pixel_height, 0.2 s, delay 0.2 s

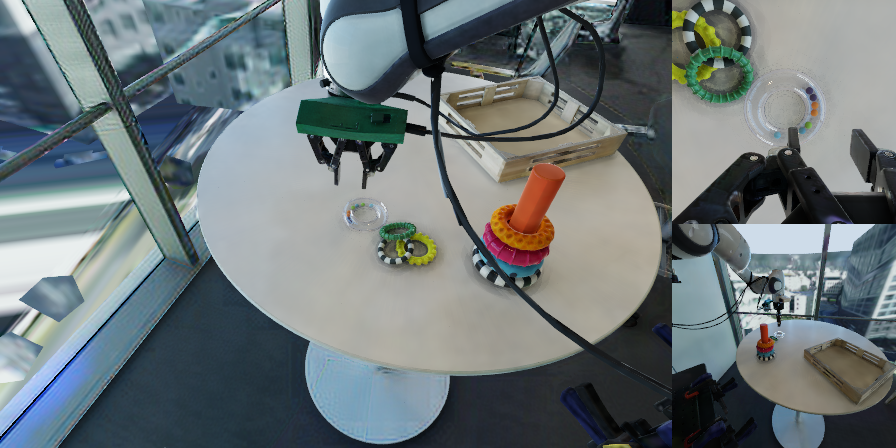R 23 410 493, -1 100 -1, -98 -1 19, 42. Camera 499, 0 72 69, 100 1 0

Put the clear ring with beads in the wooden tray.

R350181082501501499501
